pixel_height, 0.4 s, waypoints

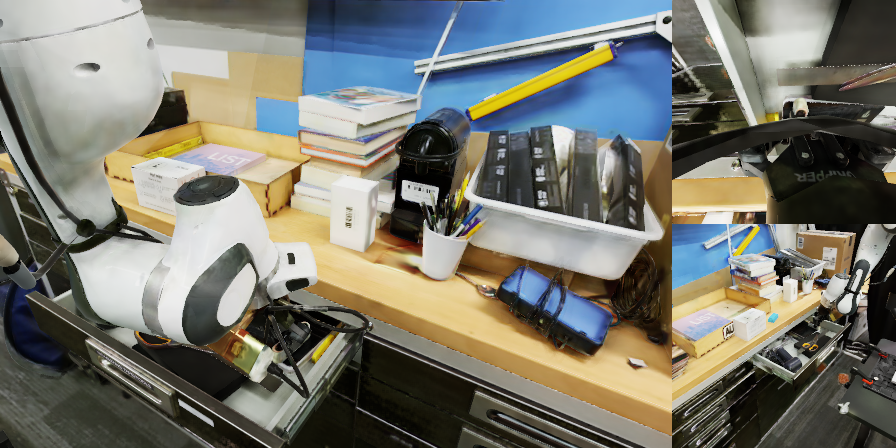R -69 487 477, 19 94 28, -82 -1 57, 21. Camera 730, 2 47 88, 100 -4 0

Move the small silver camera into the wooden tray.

R252311339499497499479
